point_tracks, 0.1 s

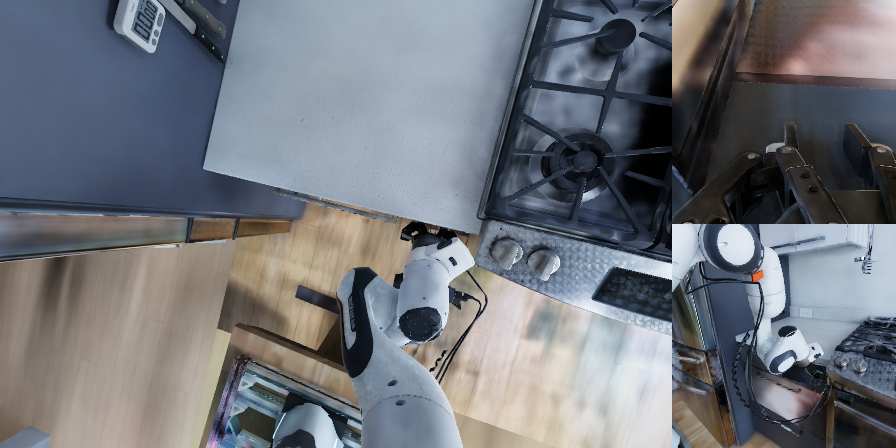R 249 0 754, 33 -48 81, -94 -24 24, 39. Camera 663, -19 1 -98
0: (429.0, 249.5, 0.657)
1: (444.1, 226.7, 0.747)
2: (420.7, 221.1, 0.761)

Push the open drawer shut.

0: (427.7, 244.9, 0.669)
1: (442.2, 223.2, 0.761)
2: (419.6, 217.9, 0.774)
